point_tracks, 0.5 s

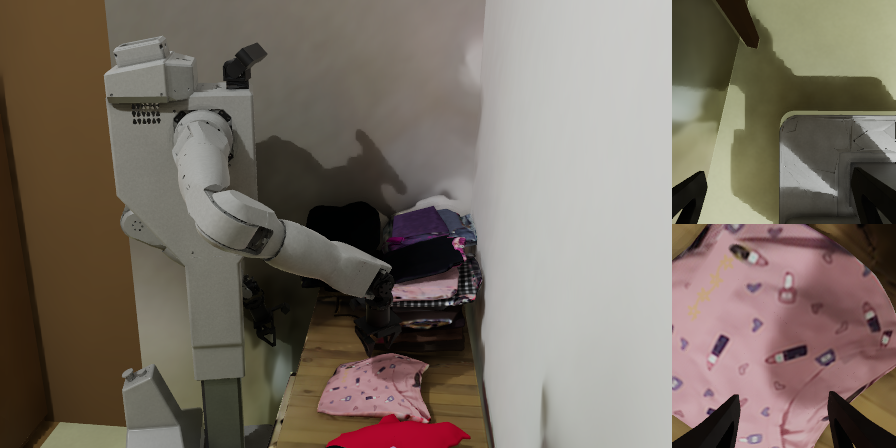R 107 316 1762, 3 86 50, 87 -27 41, 54. L -229 406 2486, 37 86 36, 12 34 -93, 89. Base. Head -16 47. Camera 1026, 0 -94 -34
0: (377.9, 310.5, 1.701)
1: (365.5, 353.5, 1.746)
2: (390.2, 343.4, 1.777)
10: (258.3, 310.2, 2.442)
11: (272.7, 345.0, 2.435)
12: (271.5, 329.9, 2.537)
base: (0.000, 0.000, 0.000)
head: (-0.273, 0.827)

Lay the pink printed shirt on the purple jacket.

0: (377.6, 323.0, 1.714)
1: (365.1, 365.4, 1.759)
2: (390.1, 354.9, 1.790)
10: (258.3, 310.2, 2.442)
11: (272.7, 345.0, 2.435)
12: (271.5, 330.0, 2.537)
head: (-0.273, 0.829)
